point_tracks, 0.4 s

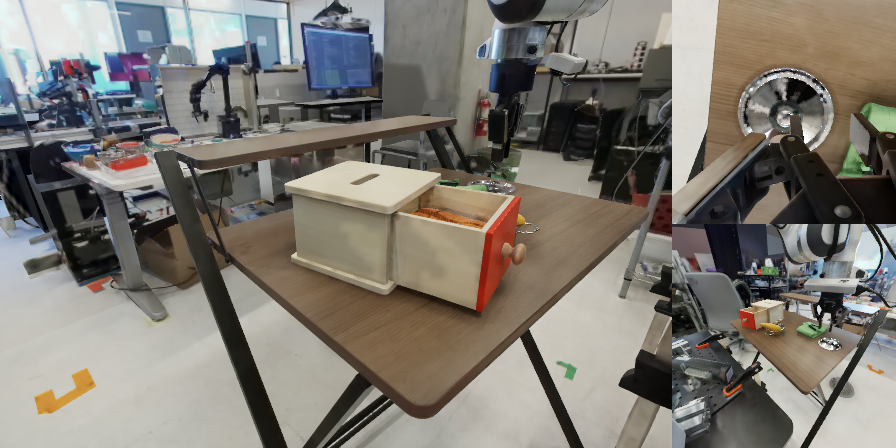R 325 -139 708, 4 92 40, -62 34 -71, 39. Camera 235, -3 -92 -38
0: (510.2, 88.8, 0.660)
1: (504.9, 150.8, 0.729)
2: (496.2, 156.7, 0.687)

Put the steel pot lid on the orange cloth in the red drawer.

0: (504.1, 96.8, 0.692)
1: (499.4, 156.0, 0.759)
2: (491.4, 161.5, 0.715)
